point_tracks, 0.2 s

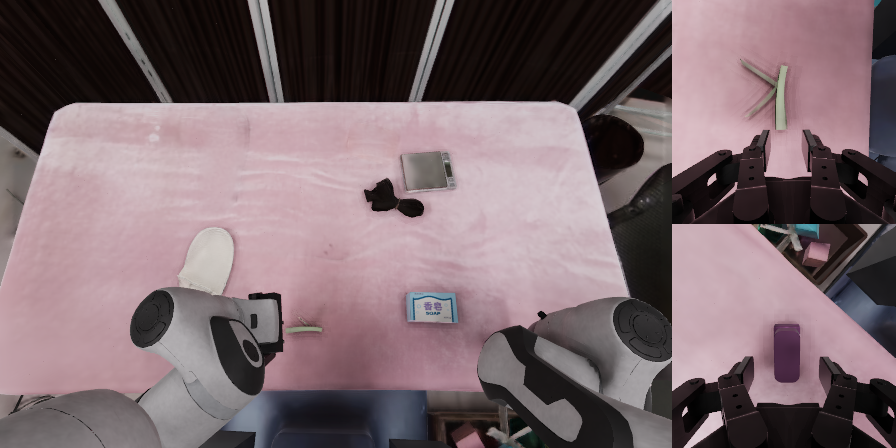R 346 235 738, 1 36 93, -78 58 -22, 58. L -118 211 761, 32 30 90, 9 93 -35, 30. Camera 854, 0 -36 -93
0: (550.8, 343.2, 0.626)
1: (532.7, 334.7, 0.746)
2: (504.8, 361.4, 0.730)
10: (243.0, 328.4, 0.653)
11: (276.1, 345.4, 0.753)
12: (275.3, 319.3, 0.770)

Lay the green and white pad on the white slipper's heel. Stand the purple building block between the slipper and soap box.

0: (548.5, 343.1, 0.630)
1: (530.3, 335.0, 0.750)
2: (502.4, 361.2, 0.733)
10: (250.5, 326.1, 0.661)
11: (283.8, 343.6, 0.759)
12: (282.6, 317.8, 0.777)
